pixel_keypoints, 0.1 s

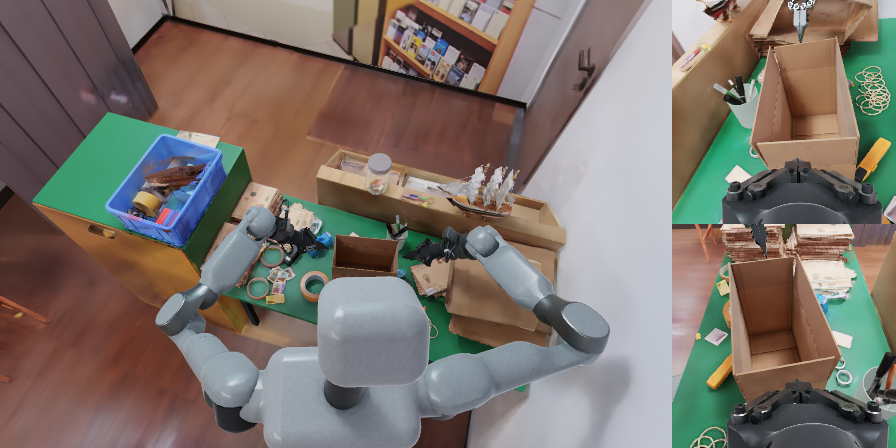R 236 115 1419, -65 21 73, 28 -82 49, 0. L -32 87 1433, 73 30 61, -7 93 -37, 0. Camera 1485, 1 -51 -86

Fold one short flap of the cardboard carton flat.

R591541502562553501563546501 L469525500496543500496535500
